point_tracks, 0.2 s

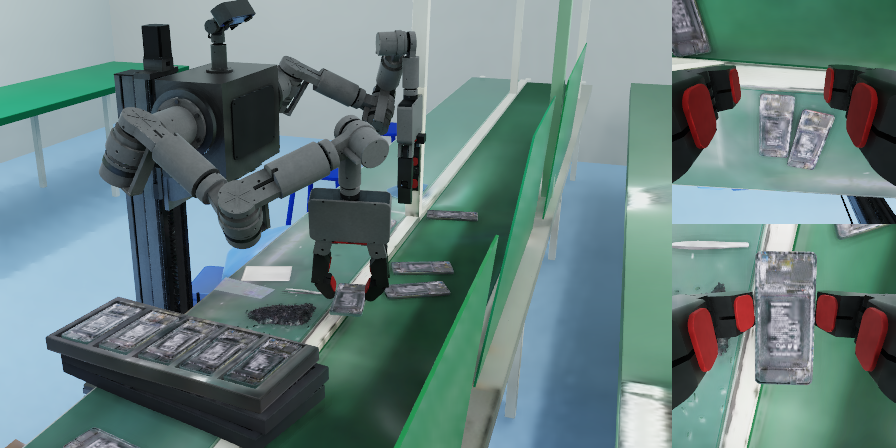R 35 161 1825, 2 78 63, 99 6 -11, 53. L 222 -96 2349, 2 94 35, -31 34 -89, 106. Camera 836, 0 -94 -34
0: (350.1, 253.8, 1.749)
1: (335.3, 291.0, 1.829)
2: (366.1, 293.1, 1.821)
10: (409.7, 154.1, 2.308)
11: (404.3, 198.7, 2.294)
12: (413.8, 186.3, 2.405)

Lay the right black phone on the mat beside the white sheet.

0: (343.8, 244.1, 1.806)
1: (332.3, 280.8, 1.885)
2: (357.8, 282.4, 1.878)
10: (409.7, 154.1, 2.308)
11: (404.3, 198.7, 2.293)
12: (413.8, 186.3, 2.405)
